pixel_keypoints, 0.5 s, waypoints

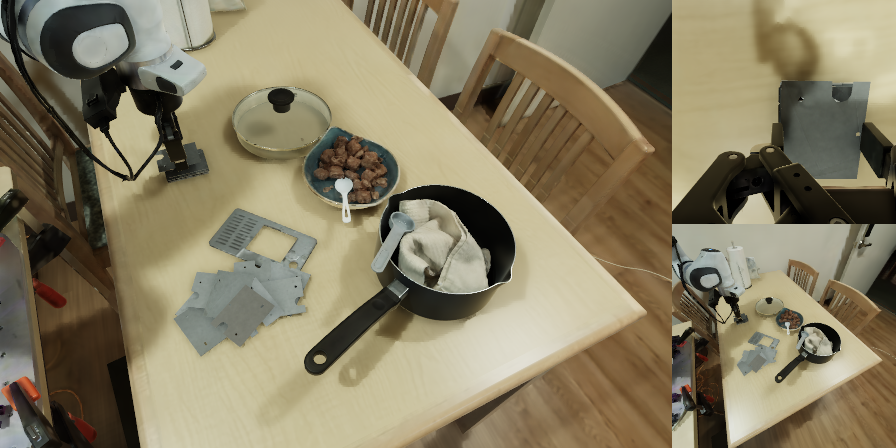R -295 -130 781, -5 61 79, -40 -74 54, 59. Camera 586, 4 -61 -79

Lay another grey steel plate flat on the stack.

R332321516352418517346384509
